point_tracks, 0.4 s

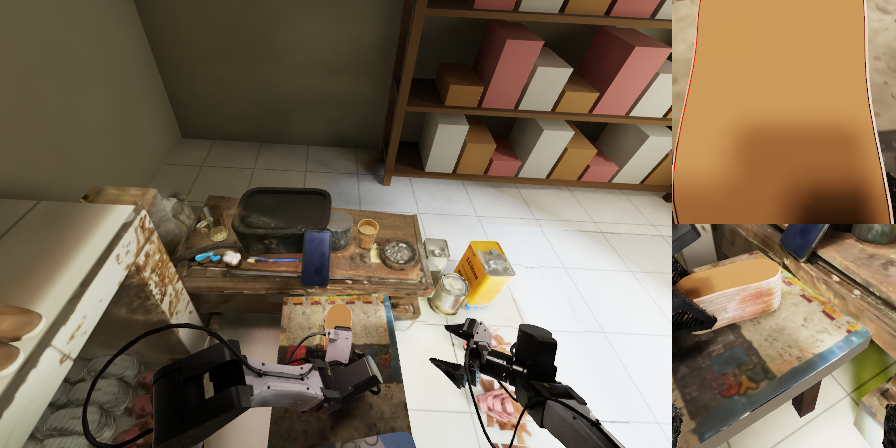R 248 281 739, -79 -14 60, 55 -59 59, 93. L -3 331 816, 1 -6 100, 99 11 0, 94. Camera 1132, 4 -69 -72
0: (499.2, 365.7, 0.667)
1: (433.7, 365.2, 0.705)
2: (450.8, 325.9, 0.772)
10: (334.2, 378.3, 0.697)
11: (356.9, 355.1, 0.816)
12: (312.9, 350.2, 0.817)

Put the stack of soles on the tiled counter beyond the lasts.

0: (499.2, 365.7, 0.667)
1: (433.6, 365.5, 0.705)
2: (450.9, 325.7, 0.772)
10: (332.3, 379.6, 0.712)
11: (356.4, 357.6, 0.830)
12: (313.2, 352.1, 0.834)
